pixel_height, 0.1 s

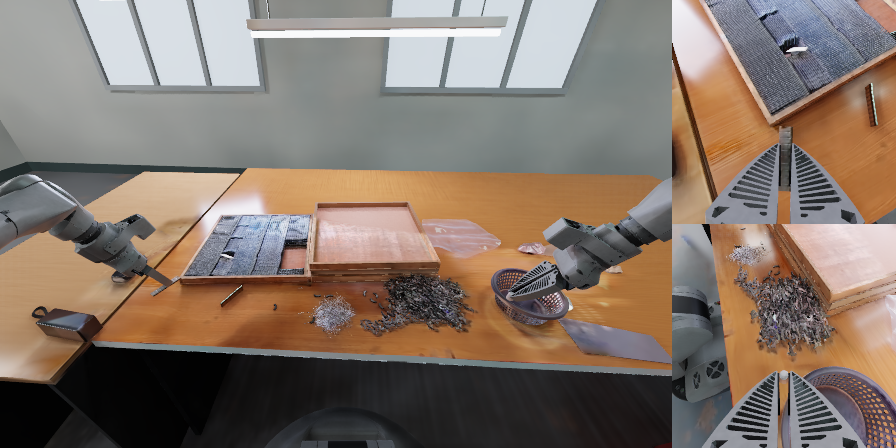R 445 510 469, -47 86 18, 35 0 94, 12. L -494 562 567, 20 92 33, 85 0 -52, 12. Base. Camera 630, 0 54 84, 100 0 0

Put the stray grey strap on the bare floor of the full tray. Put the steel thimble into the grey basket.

R517293120500500500493 L165281068500500500494 B505492503
